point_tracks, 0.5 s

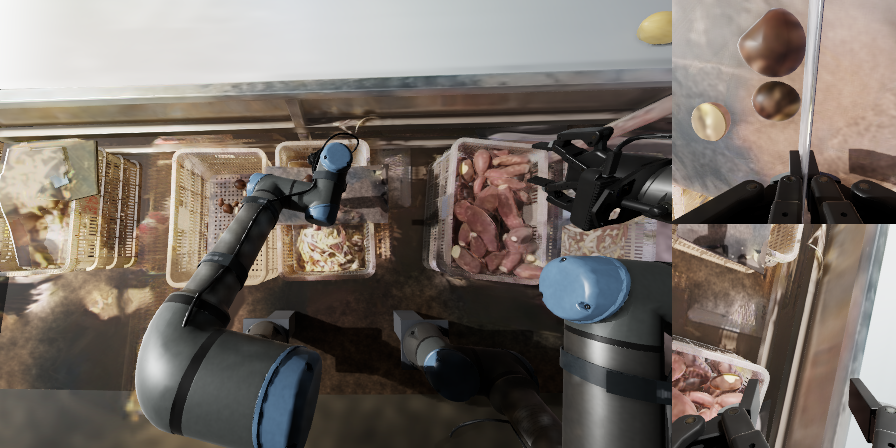R 385 -117 469, -23 -42 88, -24 -85 -47, 62. L -63 -91 869, -22 21 95, 96 -11 24, 4. Camera 1171, -3 -12 -99
0: (614.2, 179.0, 0.363)
1: (534.1, 183.0, 0.488)
2: (540.1, 141.4, 0.449)
10: (324.0, 186.2, 0.755)
11: (321.5, 198.0, 0.872)
12: (314.8, 198.6, 0.866)

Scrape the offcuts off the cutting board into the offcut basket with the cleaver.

0: (614.1, 179.0, 0.363)
1: (534.0, 183.0, 0.488)
2: (540.0, 141.4, 0.450)
10: (312.8, 187.2, 0.754)
11: (311.2, 198.9, 0.871)
12: (305.6, 199.3, 0.866)
